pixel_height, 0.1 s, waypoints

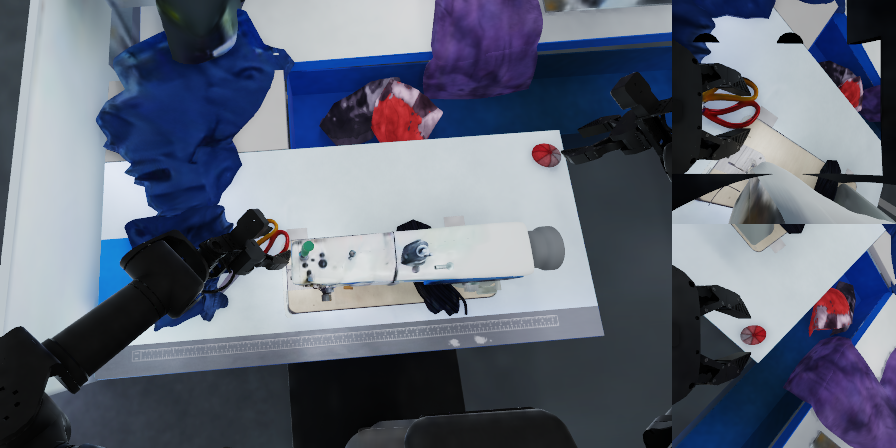R 574 845 379, -26 94 22, 65 0 76, 69. L -137 936 155, 37 88 29, 63 -1 -78, 67. Camera 948, 1 98 21, 100 -1 0

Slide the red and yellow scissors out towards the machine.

R574144103500500500501 L277227014501488501473
